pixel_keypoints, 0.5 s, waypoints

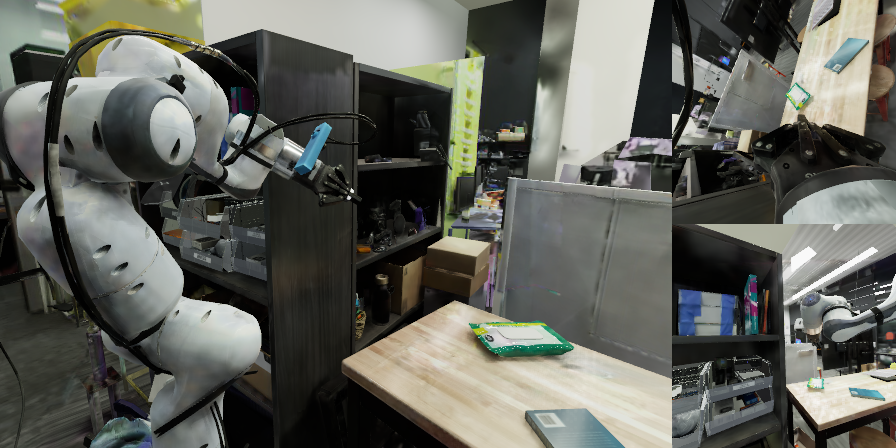R 50 -62 913, 85 47 23, -34 83 -45, 0. Camera 580, 0 -97 -23

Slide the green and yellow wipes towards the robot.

R553482613583527587577534598
